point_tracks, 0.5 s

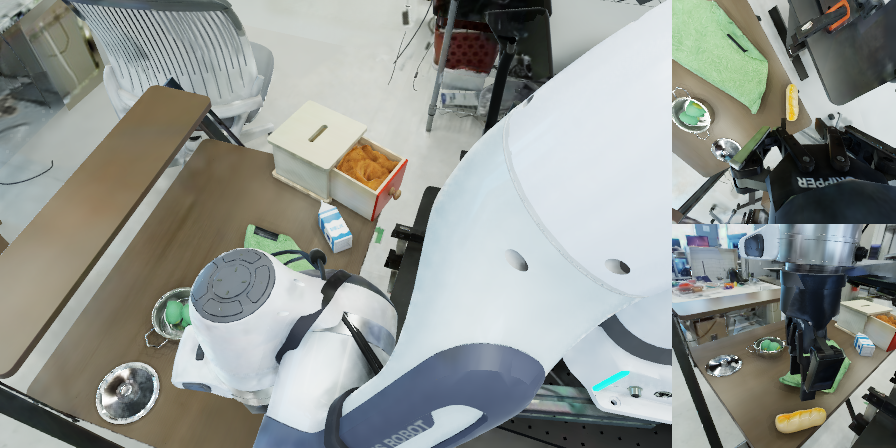R -78 253 660, 1 60 80, 67 59 -45, 55. Camera 794, 0 -60 -80
0: (267.0, 380.8, 0.564)
1: (261.5, 390.5, 0.677)
2: (295.8, 433.3, 0.643)

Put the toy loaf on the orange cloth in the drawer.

0: (280.6, 396.9, 0.642)
1: (272.3, 402.7, 0.755)
2: (304.4, 440.9, 0.722)
